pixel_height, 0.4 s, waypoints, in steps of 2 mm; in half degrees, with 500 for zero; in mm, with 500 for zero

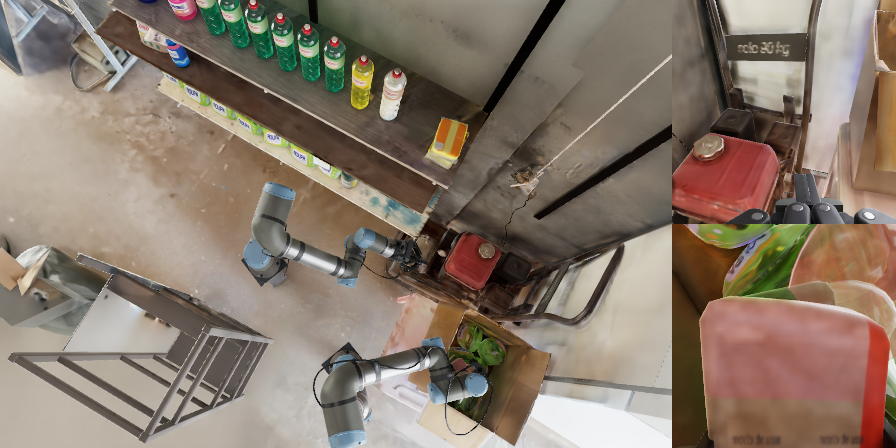R 473 1929 -126, 0 100 0, 56 0 -83, 87. L 359 1798 325, 85 47 -25, -28 -1 -96, 0. Camera 2099, 0 96 26, 100 0 0

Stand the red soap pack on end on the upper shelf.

R460377123500500500483 L425263151500500500500
